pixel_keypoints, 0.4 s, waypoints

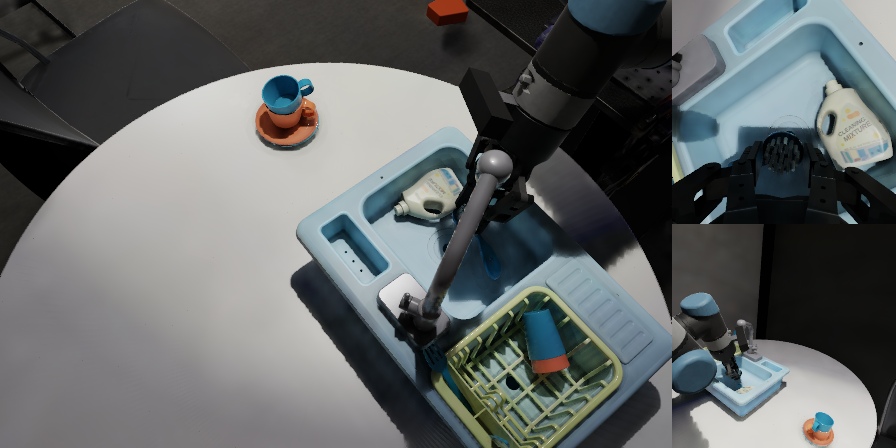R 169 -18 729, -33 68 65, -9 -71 70, 36. Camera 753, 0 -46 -89

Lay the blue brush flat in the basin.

R678403521638509554635492518
